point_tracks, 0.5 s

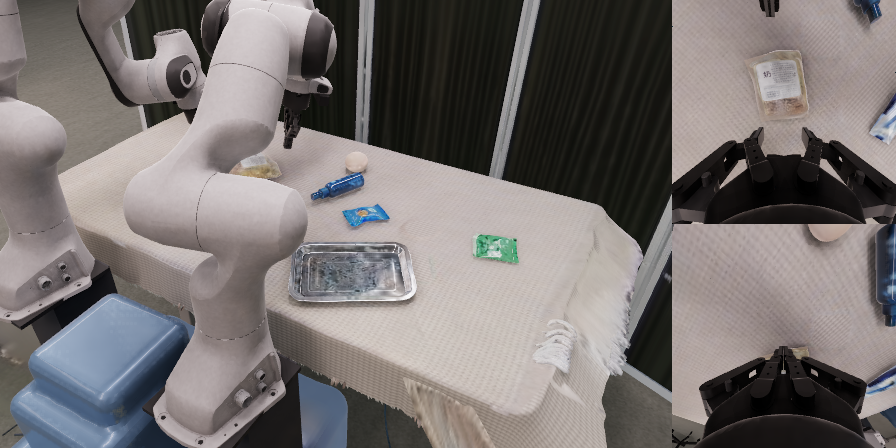R -131 -227 1467, -20 82 54, 22 57 -79, 1. L -318 -184 1418, 19 77 61, 22 57 -79, 59. Camera 747, 0 -81 -58
0: (295.2, 100.3, 1.402)
1: (287.6, 139.8, 1.475)
2: (288.8, 143.3, 1.458)
10: (200.8, 114.2, 1.345)
11: (217.2, 161.7, 1.387)
12: (215.8, 147.7, 1.450)

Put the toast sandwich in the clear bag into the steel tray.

0: (295.2, 100.7, 1.407)
1: (287.5, 140.3, 1.478)
2: (288.8, 143.6, 1.462)
10: (202.7, 115.3, 1.347)
11: (219.5, 162.6, 1.388)
12: (217.5, 148.8, 1.451)
